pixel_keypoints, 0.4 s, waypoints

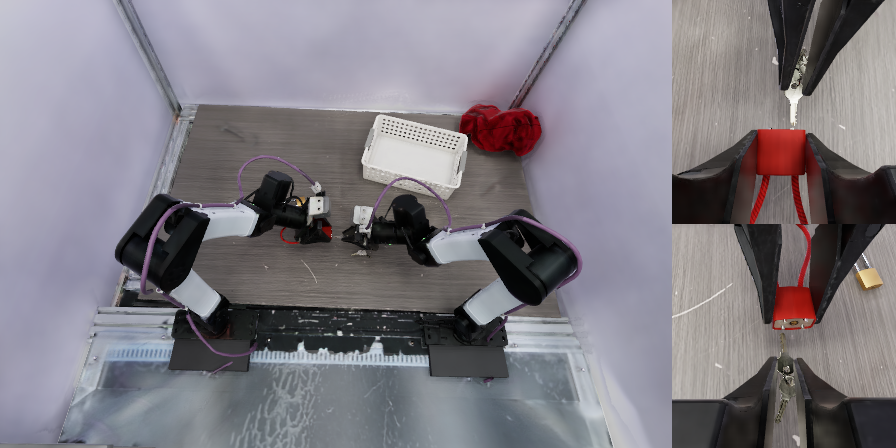R 25 31 925, -93 0 36, 10 -96 27, 15. L -22 20 933, 89 21 40, 0 89 -46, 34. Camera 909, 2 -48 -88

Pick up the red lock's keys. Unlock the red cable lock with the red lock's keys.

R554519499508525500509510497 L448502501491530503491507501
